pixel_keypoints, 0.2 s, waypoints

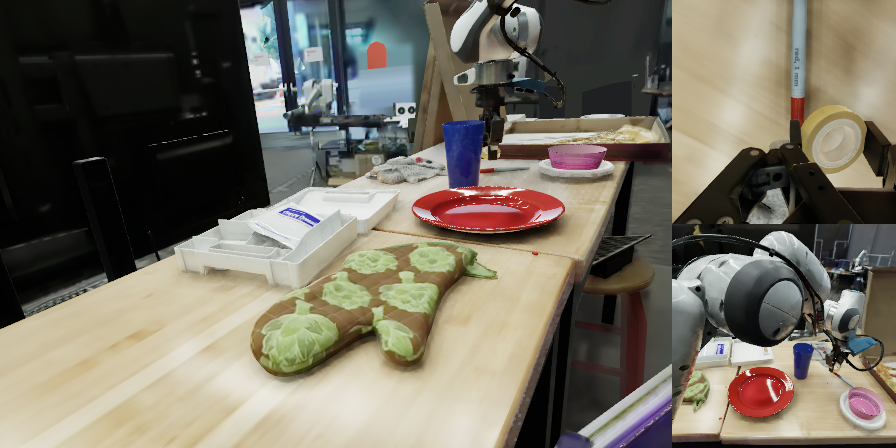R 380 -173 1059, 9 94 33, -8 34 -94, 48. Camera 270, -9 -94 -32

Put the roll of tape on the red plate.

R675299432671378416675381450
